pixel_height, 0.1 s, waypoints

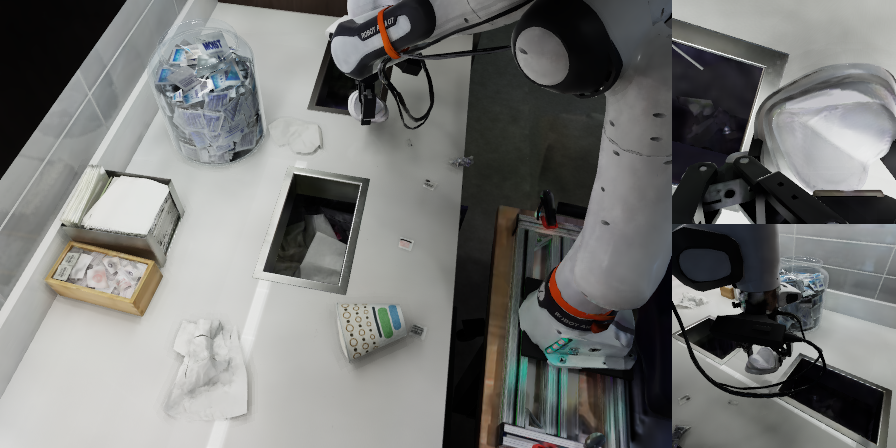R 62 842 863, -1 100 2, 10 2 -99, 83. Camera 905, 0 84 55, 100 0 0

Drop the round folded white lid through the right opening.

R358091056498508499459
